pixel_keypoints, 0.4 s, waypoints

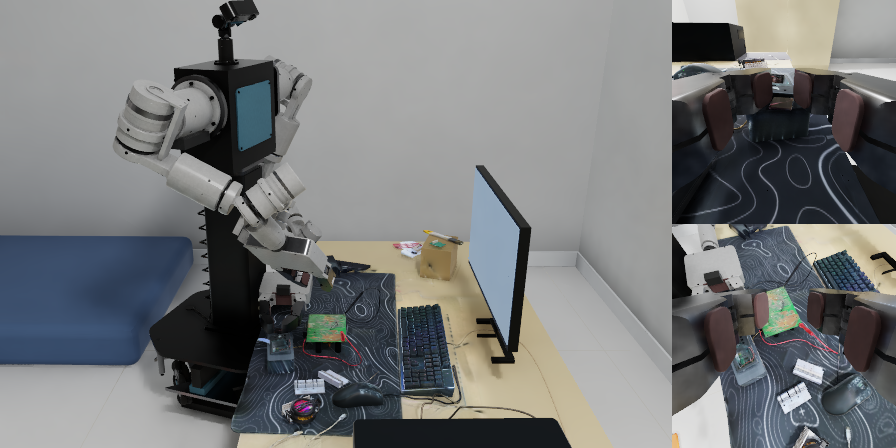R -50 148 1643, 28 39 88, 92 17 -36, 50. L -167 294 1820, -5 44 -90, -100 1 6, 26. Camera 962, 0 -94 -34

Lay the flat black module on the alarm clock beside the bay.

R466563500467582501495591500 L446621500434656500447656500
